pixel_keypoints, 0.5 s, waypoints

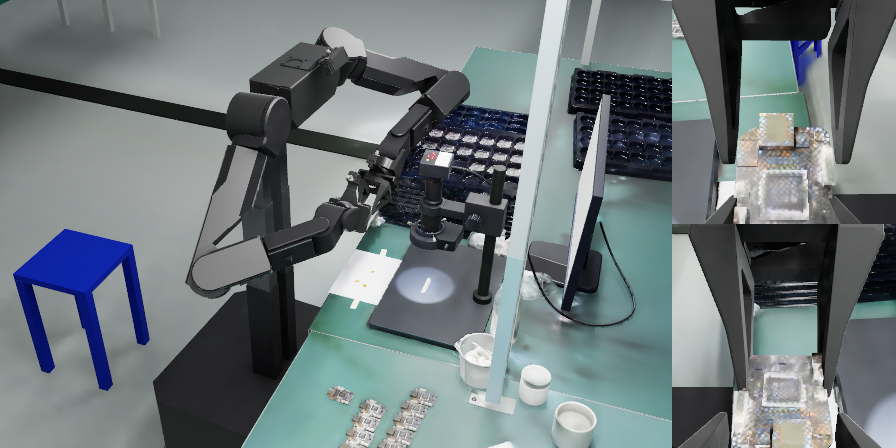R 60 -27 1948, 39 -7 92, 90 24 -37, 46. L 77 -39 1979, -39 83 -39, -90 -24 37, 35. Base. Camera 1295, 0 -83 -56

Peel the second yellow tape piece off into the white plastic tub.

R504486498510476499536488498 L547420500526475496533479503 B500500500
